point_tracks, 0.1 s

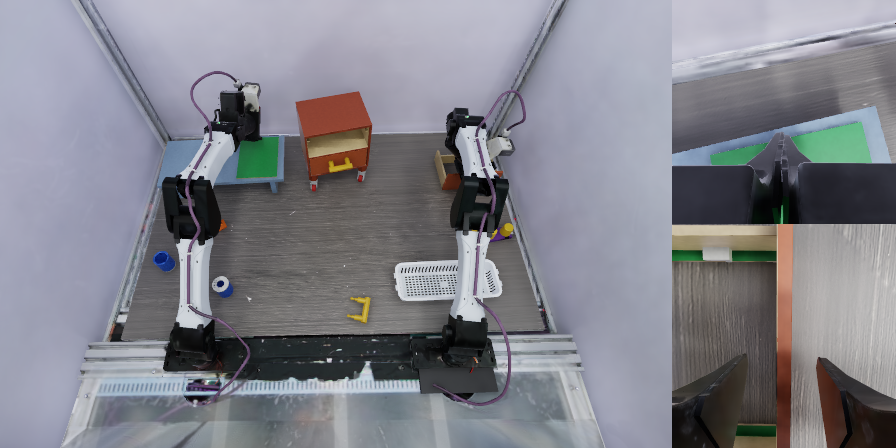R 423 -147 1094, 67 34 66, 7 86 -51, 48. L -249 -293 1111, 14 -41 90, 99 15 -9, 0. Camera 929, -1 -51 -86
0: (454.8, 158.9, 1.015)
1: (469.5, 168.2, 1.111)
2: (475.2, 185.4, 1.077)
10: (242.3, 138.2, 1.003)
11: (259.9, 131.3, 1.110)
12: (253.7, 130.5, 1.112)

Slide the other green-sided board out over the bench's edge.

0: (454.8, 158.9, 1.015)
1: (469.4, 168.2, 1.112)
2: (475.2, 185.5, 1.077)
10: (242.2, 141.9, 1.023)
11: (259.1, 136.2, 1.132)
12: (253.0, 135.6, 1.134)
